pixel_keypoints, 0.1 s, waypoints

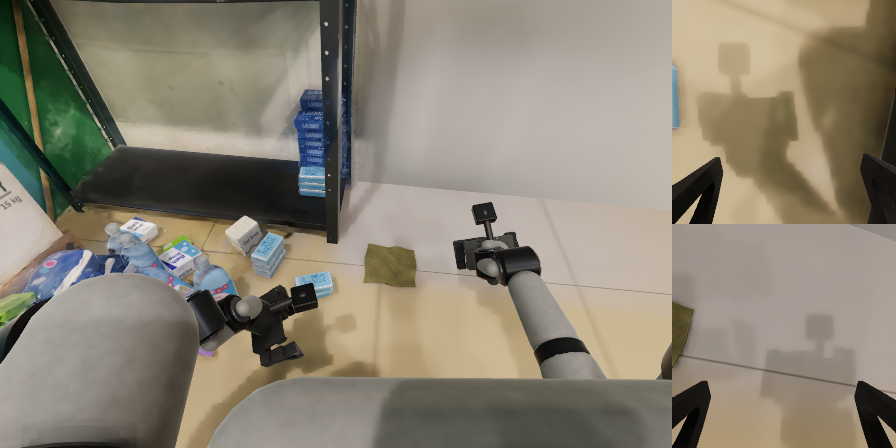R 349 57 814, 14 -6 99, 97 -17 -15, 89. L -85 217 662, 48 50 72, 25 71 -66, 89. Base. Camera 733, 0 -69 -73

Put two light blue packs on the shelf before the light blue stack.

R658546500619540500665530500 L418635500463699503453628497 B505500499
